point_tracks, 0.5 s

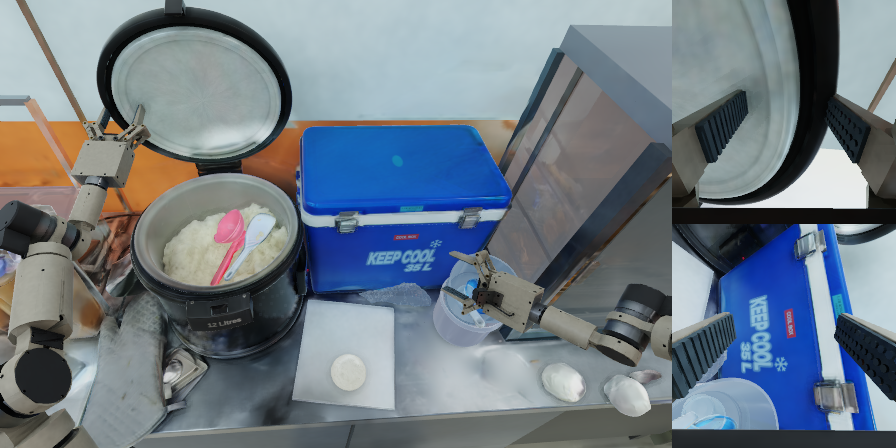R 239 100 809, -64 -31 70, 11 -94 -32, 75. L -443 -241 799, 2 -89 46, -100 -4 -2, 59. Camera 988, 4 -66 -75
0: (501.4, 295.9, 0.724)
1: (443.7, 290.5, 0.824)
2: (452.6, 250.4, 0.794)
10: (107.9, 155.3, 0.743)
11: (106.0, 108.6, 0.798)
12: (144.2, 110.3, 0.800)

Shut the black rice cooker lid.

0: (501.2, 296.0, 0.724)
1: (443.6, 290.7, 0.824)
2: (452.6, 250.2, 0.793)
10: (106.6, 163.3, 0.735)
11: (105.5, 115.6, 0.789)
12: (142.7, 117.1, 0.791)
